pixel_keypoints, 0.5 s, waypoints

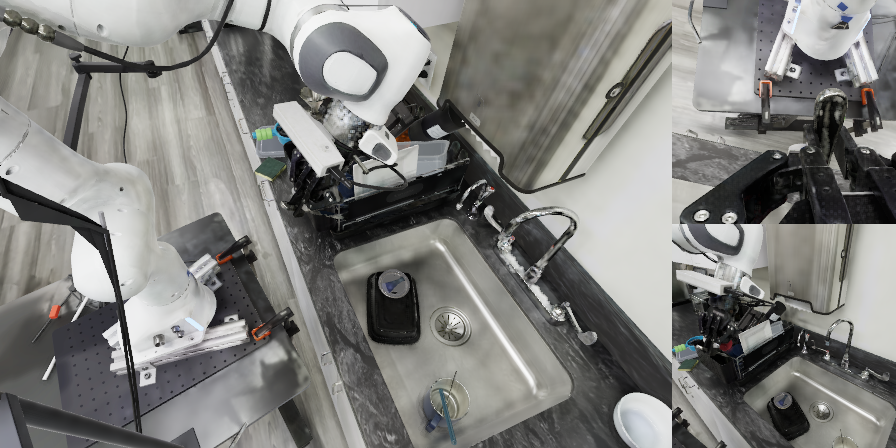R -70 -32 656, -49 66 56, -54 -74 40, 18. Camera 841, 0 -60 -80

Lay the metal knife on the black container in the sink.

R537519651527574674522563663
